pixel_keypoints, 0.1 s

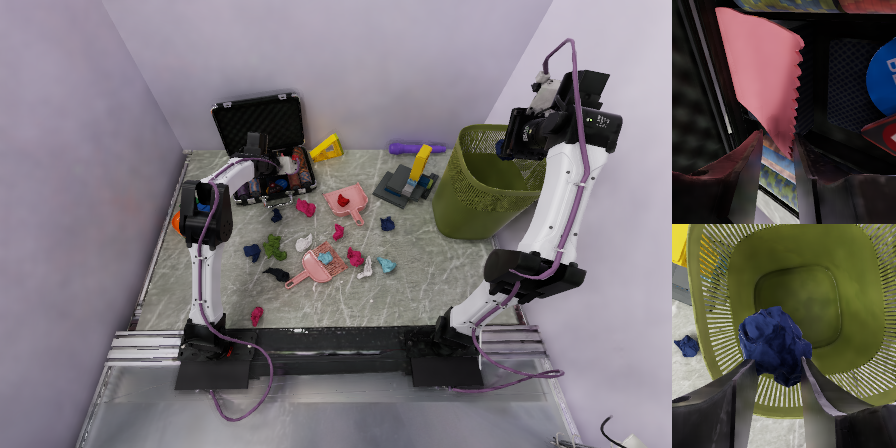R 417 -176 689, 11 -26 96, 99 14 -8, 32. L -263 -210 1055, 10 -17 98, 10 98 16, 24. Camera 858, 2 -52 -86

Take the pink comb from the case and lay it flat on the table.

R696398540666389528674391532 L416408484429421487427398485
